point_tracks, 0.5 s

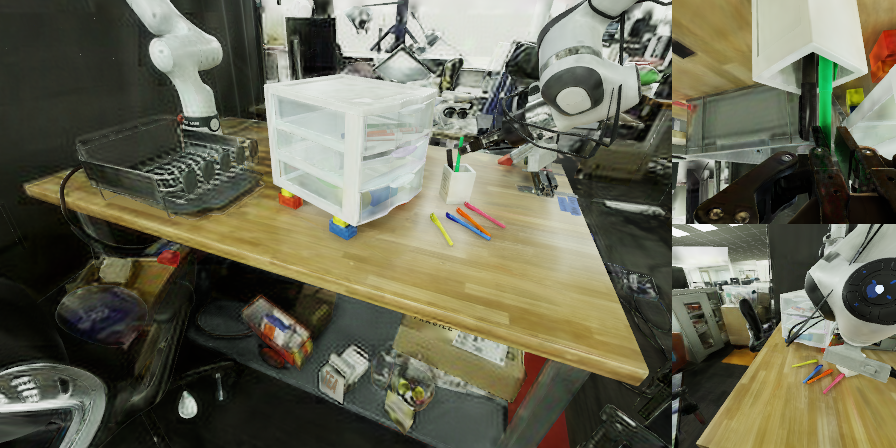R 343 -196 860, -59 20 78, -72 31 -62, 9. Camera 445, 1 -84 -54
0: (511.8, 130.7, 0.766)
1: (468.3, 148.9, 0.869)
2: (463.1, 150.7, 0.851)

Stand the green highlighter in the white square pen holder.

0: (509.2, 139.8, 0.778)
1: (465.8, 156.7, 0.878)
2: (462.3, 158.1, 0.866)
